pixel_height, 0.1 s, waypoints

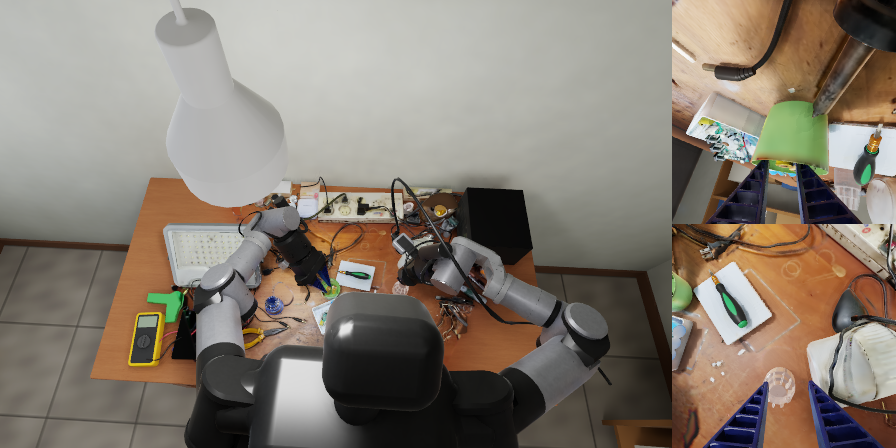R 199 1110 398, -30 89 33, 74 0 67, 35. L -29 1194 368, 45 79 -42, 46 20 86, 24. Camera 1246, 0 90 44, 100 0 0

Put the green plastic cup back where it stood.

R404269136500500500501 L326284084506507504499
